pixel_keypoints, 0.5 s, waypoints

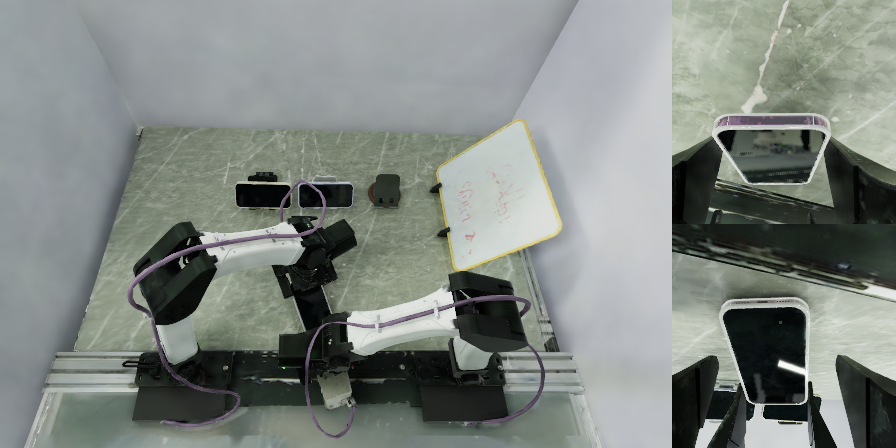R -38 246 910, -13 28 95, -94 27 -20, 87. L -70 149 962, -16 28 95, 92 -31 25, 76. Camera 965, 5 -52 -85

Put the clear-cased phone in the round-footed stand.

R489662500505652500460675500 L476585480481586479459597490
